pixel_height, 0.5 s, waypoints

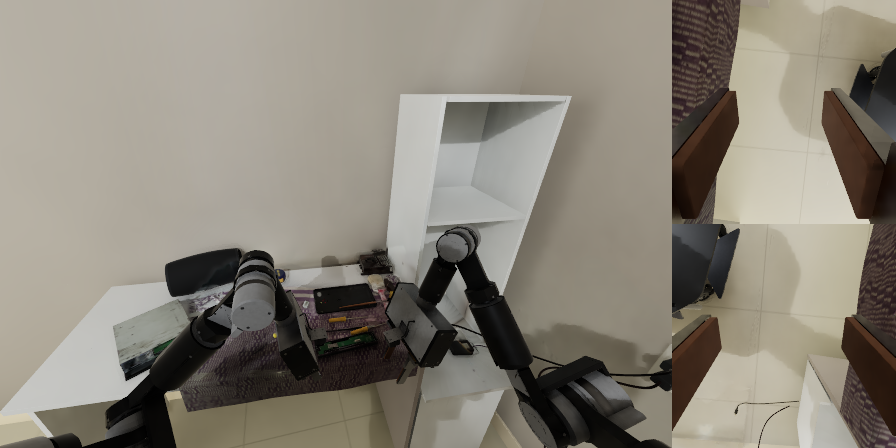R 125 530 387, -28 95 -9, -30 0 95, 53. L -48 539 391, 28 96 9, 30 0 -95, 35. Base. Head 0 26. Camera 656, 0 44 90, 100 0 0

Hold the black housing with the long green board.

R395366126500500500500 L314367118500499500499 B524503498
